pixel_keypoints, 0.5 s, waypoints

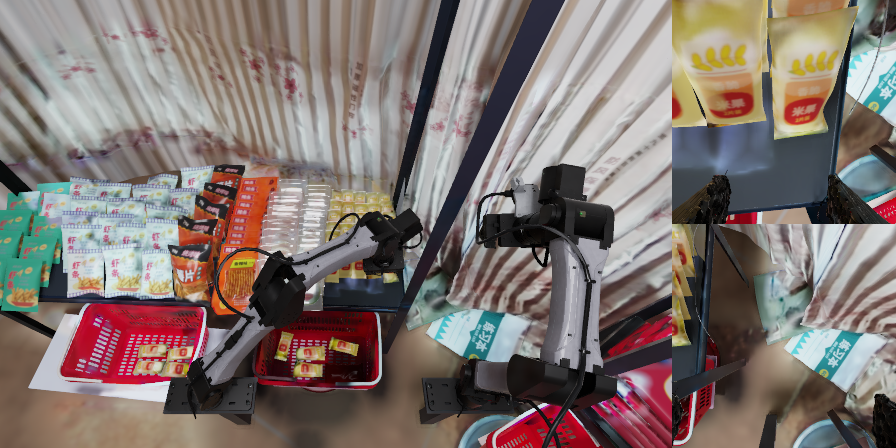R 365 22 796, -4 11 99, 100 1 3, 94. L 130 121 994, 15 42 89, 99 -8 -13, 49. Camera 1415, 2 -56 -83

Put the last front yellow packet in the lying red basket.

R698507500639515500693515500 L550544528562563528541565527
